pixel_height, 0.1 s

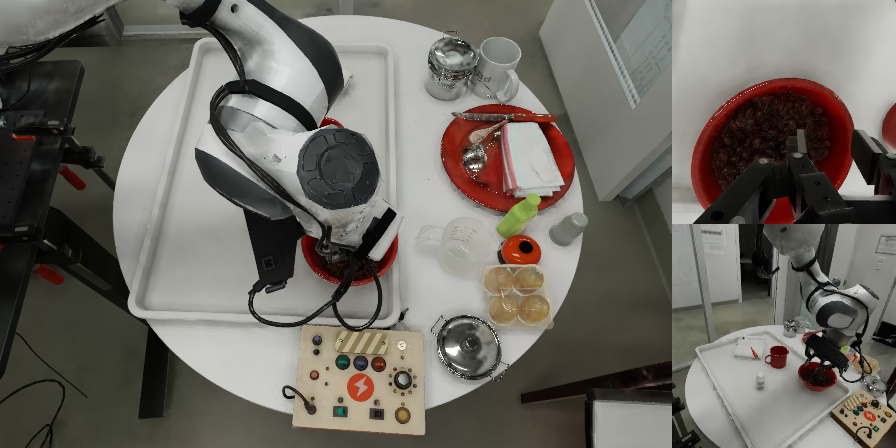R -25 625 320, -8 94 33, -26 -33 91, 34. Camera 741, -1 89 45, 100 1 0

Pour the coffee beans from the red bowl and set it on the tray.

R332241115513515501499
